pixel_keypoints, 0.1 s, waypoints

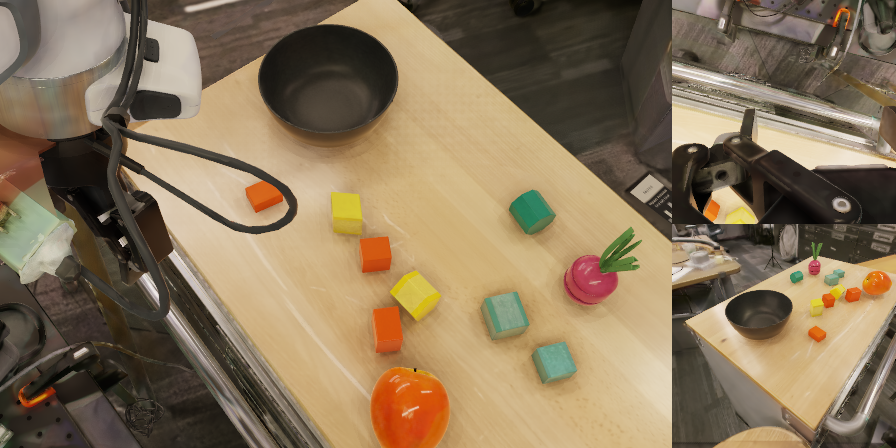R -197 19 572, -14 61 78, -81 -52 26, 88. Camera 726, 0 -48 -88

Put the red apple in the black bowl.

R341462519411634528300555514
